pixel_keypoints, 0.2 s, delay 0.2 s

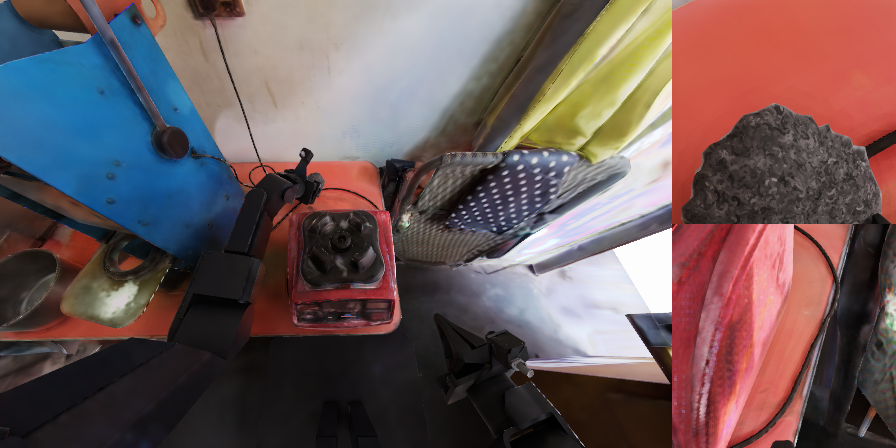R 172 161 352, -27 -52 81, 96 -25 15, 0. L -74 -120 665, 40 -21 89, 84 47 -27, 54. Base. Camera 1277, 0 -50 -86

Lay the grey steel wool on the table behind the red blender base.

R669778500598648500608642500 L459436517489441514473428511
